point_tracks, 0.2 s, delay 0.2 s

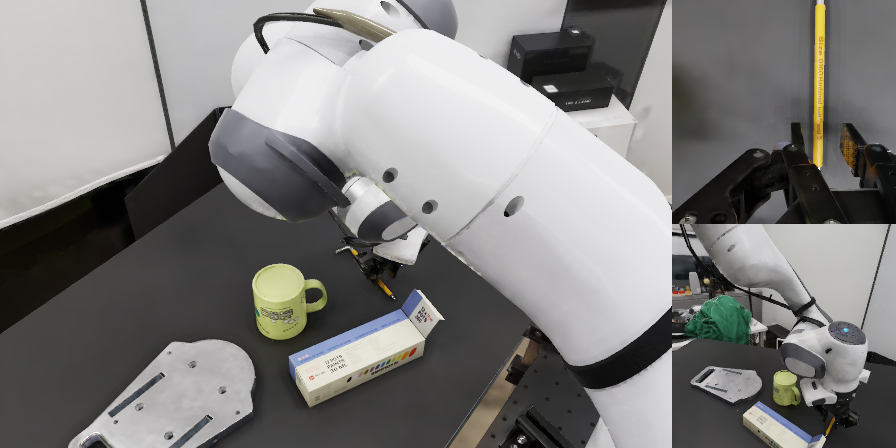R 83 89 1123, -13 57 81, 87 -33 38, 33. Camera 851, 0 -74 -67
0: (397.5, 236.4, 1.026)
1: (370.3, 279.8, 1.113)
2: (395.5, 269.0, 1.133)

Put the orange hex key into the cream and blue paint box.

0: (396.8, 235.9, 1.028)
1: (369.5, 279.4, 1.114)
2: (395.0, 268.5, 1.135)
